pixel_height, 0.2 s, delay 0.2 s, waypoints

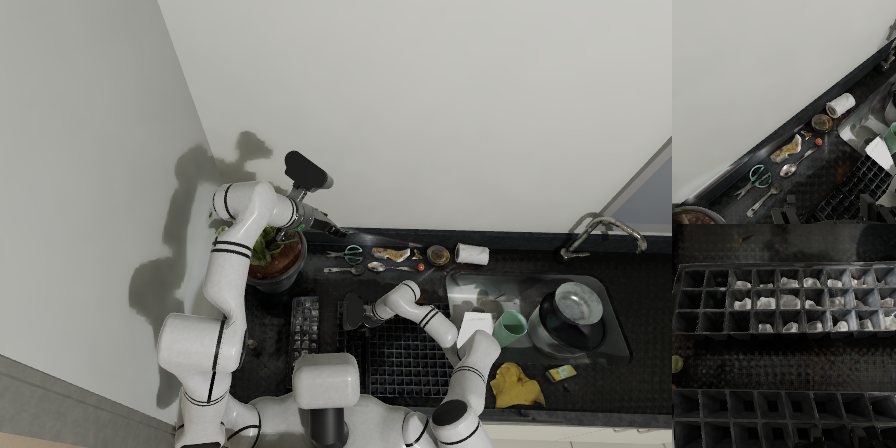R 49 1234 417, -38 92 1, 0 -1 100, 30. L -3 752 503, 41 81 41, 72 -1 -69, 62. Camera 1283, 0 83 56, 100 0 0

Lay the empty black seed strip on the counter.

R349332047500500500513 L336228528501503500500
